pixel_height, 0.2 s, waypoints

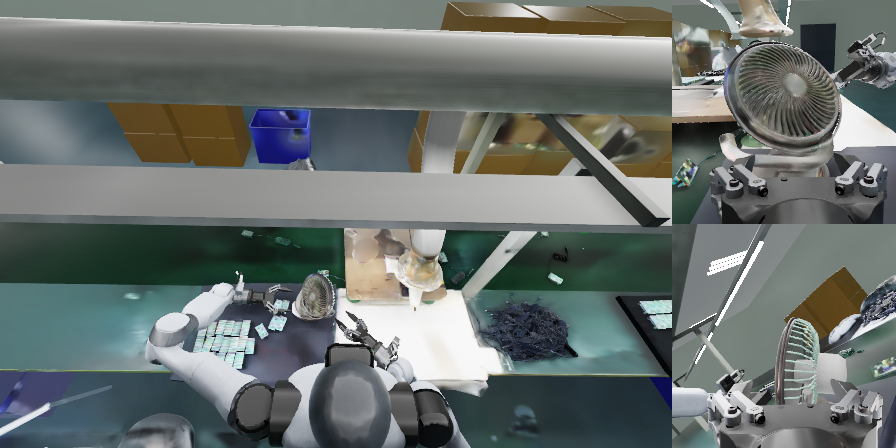R 48 1061 403, -72 -6 69, 51 63 58, 89. L -170 1131 493, 98 20 -1, -1 0 -100, 88. Camera 1155, 2 77 64, 100 -2 0

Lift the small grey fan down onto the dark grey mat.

R343316112500500500501 L288299049500491500502
